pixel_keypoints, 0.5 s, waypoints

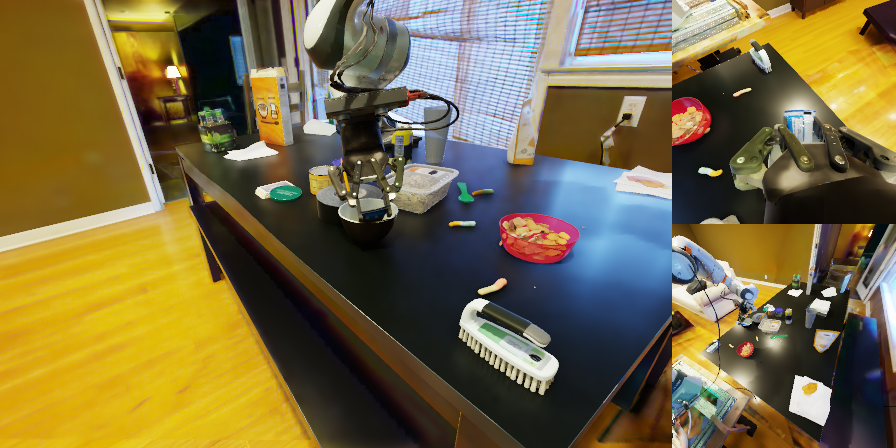R 66 -20 561, 13 95 -27, -99 14 1, 46. Camera 322, -6 -89 -44

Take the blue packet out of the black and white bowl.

R531350400546457475531459474
